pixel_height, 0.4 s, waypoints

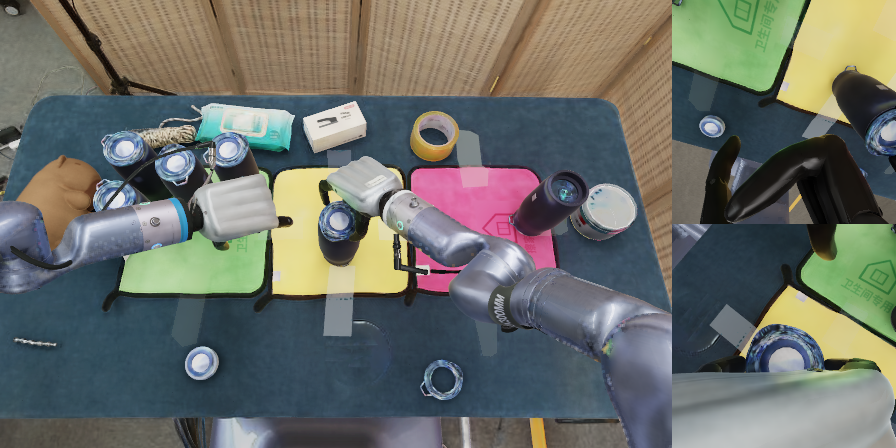R 9 677 265, -36 89 -28, -57 3 82, 68, tips -10 88 128, -20 143 143, -27 81 91, -40 84 74, -56 80 64. L -129 645 229, 8 98 -20, 93 0 37, 86, tips 21 76 136, 32 148 144, 34 79 85, 49 83 74, 61 81 59. Camera 865, 0 94 35, 100 0 0

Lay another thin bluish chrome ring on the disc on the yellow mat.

R342218186500500500516t499497503i500504500 L254232220500500500507t500500500i500500500
